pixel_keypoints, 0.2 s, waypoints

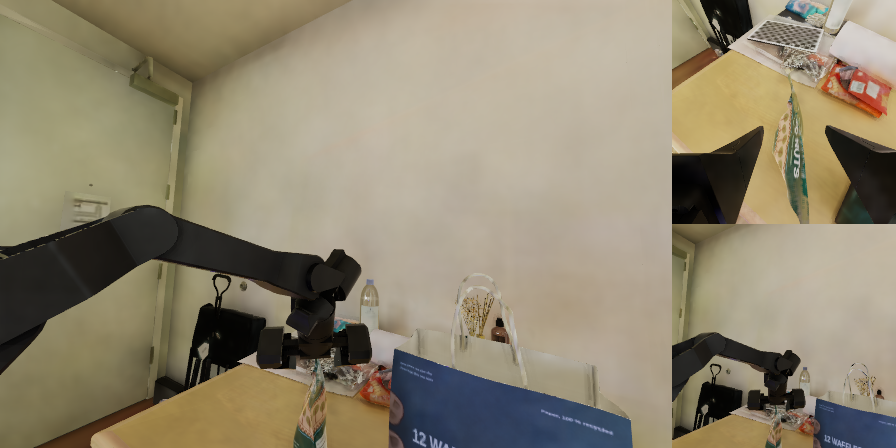R -39 262 470, -6 78 62, 100 0 9, 71. Camera 398, 3 -100 9

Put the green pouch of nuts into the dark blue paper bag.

R480658500467708504491707496
